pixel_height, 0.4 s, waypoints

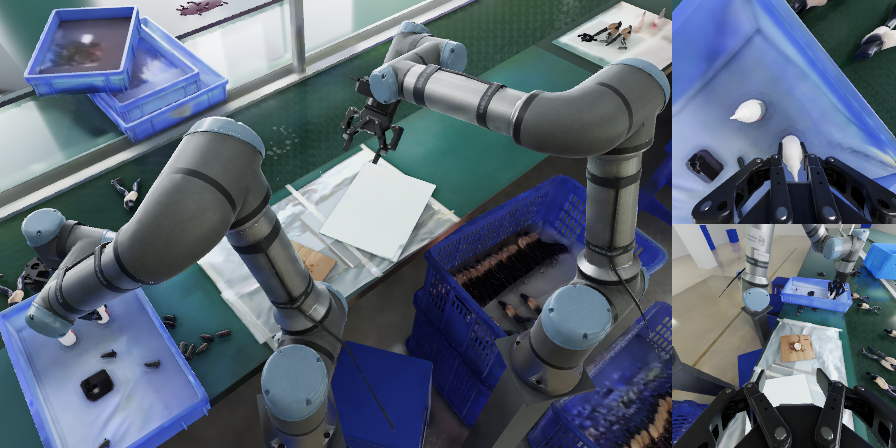R 57 829 931, -40 71 -58, -83 0 56, 80. L -558 1051 639, -1 100 0, 8 0 100, 29. Camera 1096, 0 76 65, 100 0 0

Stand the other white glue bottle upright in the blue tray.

R360157267500500500501 L100312042500500499522
